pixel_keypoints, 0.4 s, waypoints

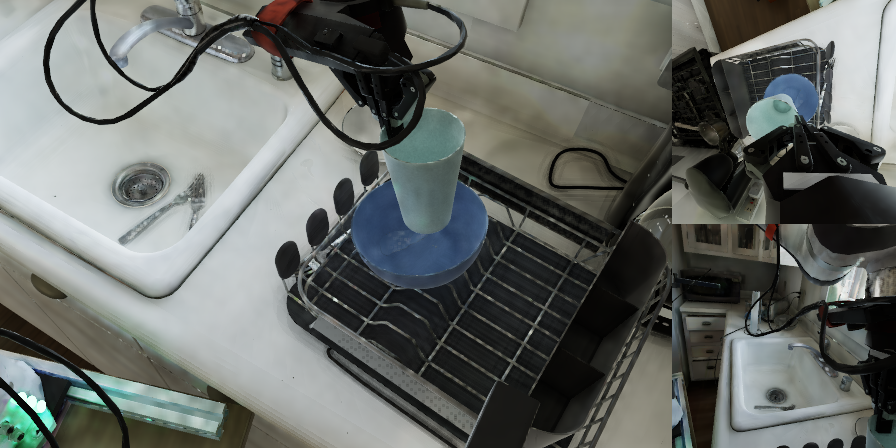R 62 -101 650, 25 70 67, -68 -36 63, 3. Camera 756, 0 -56 -83

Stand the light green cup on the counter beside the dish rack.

R410124567440262578431254570
